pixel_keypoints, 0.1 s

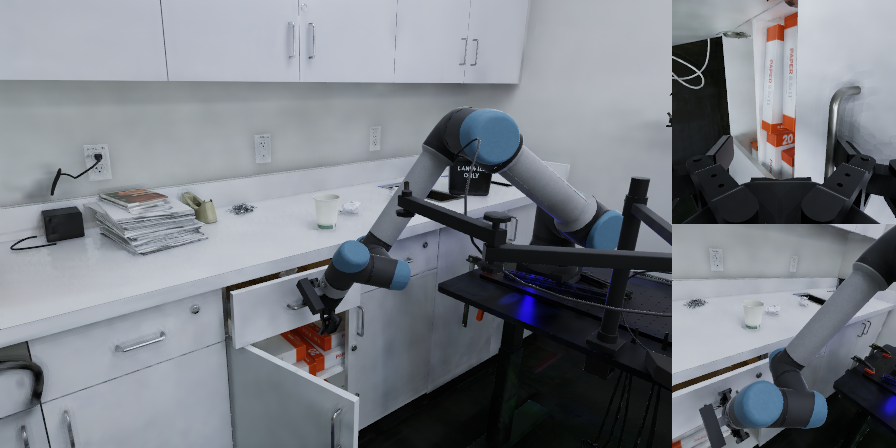R -61 257 1250, -35 65 68, -49 -74 45, 85. Camera 457, 1 -95 -30

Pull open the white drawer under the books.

R497606489490667490472618490
